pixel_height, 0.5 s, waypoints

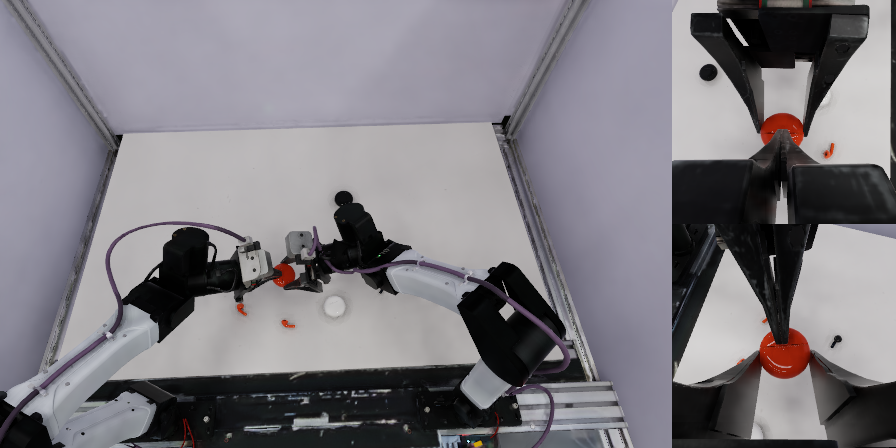R -99 775 333, -95 30 -11, -16 -15 98, 49. L -117 750 323, 87 38 31, 25 21 -95, 0. Camera 918, 0 86 50, 100 0 0

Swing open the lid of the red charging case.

R286274147501498502458 L272275159499499503500
